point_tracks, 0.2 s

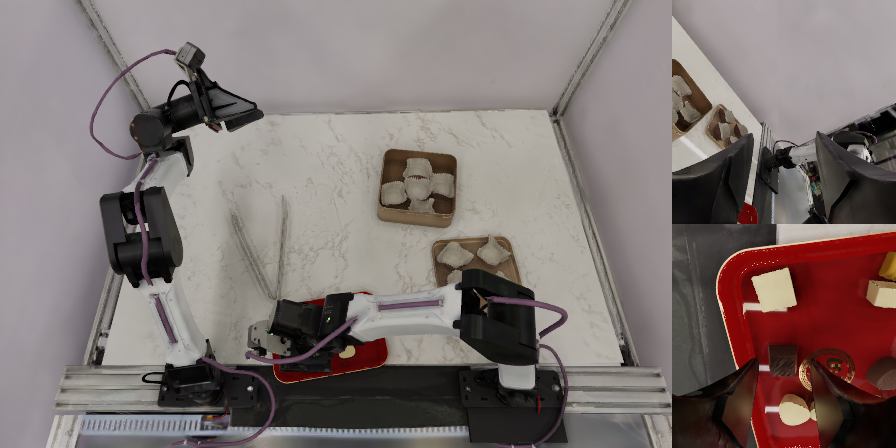R -48 267 916, -36 47 81, -5 -87 48, 43. L -158 -217 840, 94 -33 -6, -6 0 -100, 51. Camera 969, -3 -49 -87
0: (333.3, 339.3, 0.819)
1: (312.9, 370.6, 0.901)
2: (312.0, 339.4, 0.931)
10: (192.4, 129.8, 0.847)
11: (246.8, 103.1, 0.804)
12: (256.3, 112.9, 0.875)

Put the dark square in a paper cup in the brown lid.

0: (333.8, 339.8, 0.826)
1: (315.0, 370.9, 0.908)
2: (314.1, 340.0, 0.939)
10: (192.4, 129.8, 0.847)
11: (246.7, 103.0, 0.803)
12: (256.4, 112.9, 0.876)
